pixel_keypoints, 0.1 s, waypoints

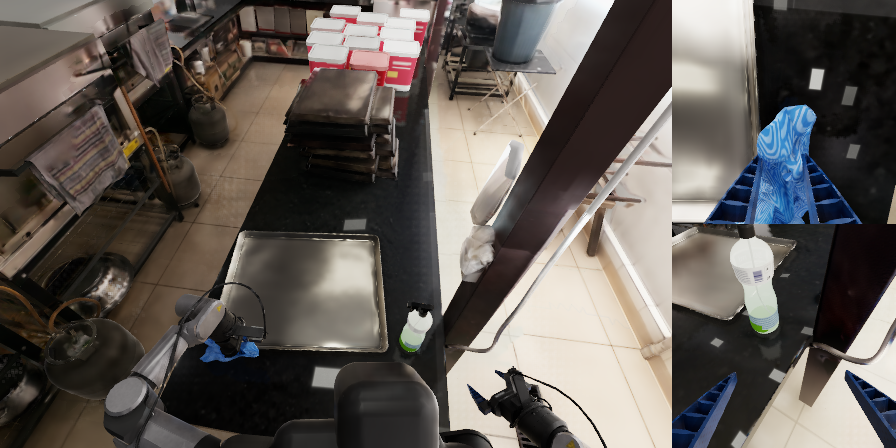R 444 469 986, -34 -17 93, 92 -27 28, 101. L -306 409 1099, 25 63 73, -4 76 -64, 33. Camera 1240, 2 -67 -74

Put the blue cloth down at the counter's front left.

L366687467385711480387702461
